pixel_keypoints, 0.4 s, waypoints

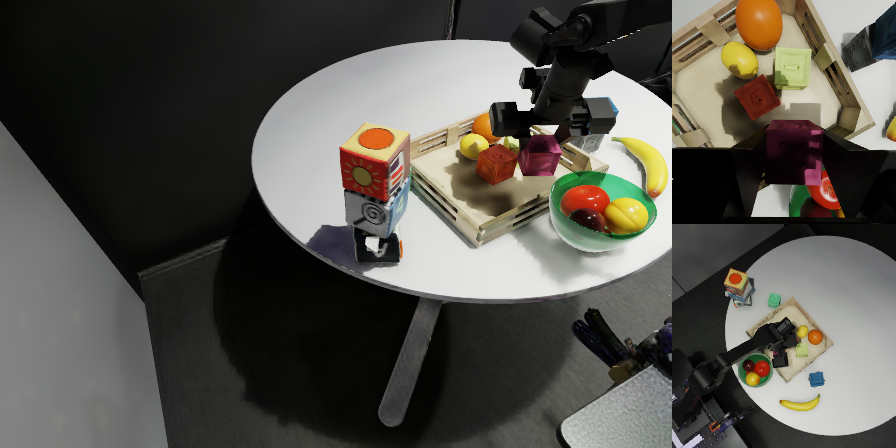R 365 -143 741, 12 48 87, 99 -1 -13, 44. Camera 572, -10 -69 -72

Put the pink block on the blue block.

R771229509722307514756305516
